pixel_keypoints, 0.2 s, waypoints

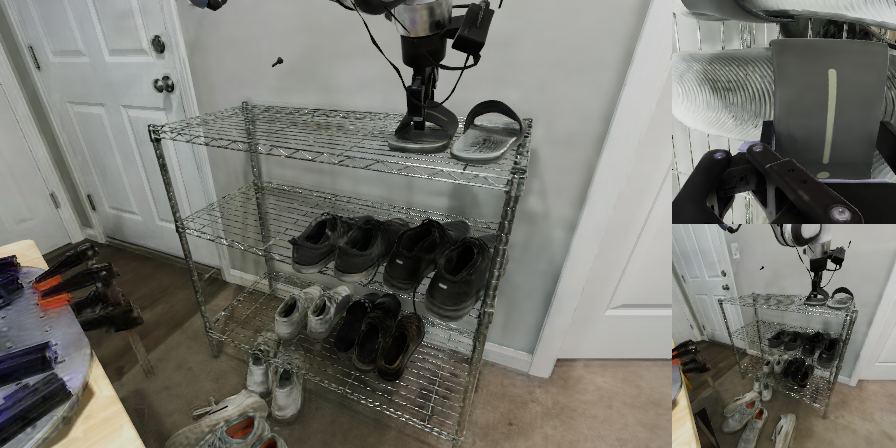R 178 -216 698, 20 65 74, -37 74 -55, 73. Camera 342, -3 -88 -47

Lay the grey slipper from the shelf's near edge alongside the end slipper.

R586249499593318504580363492
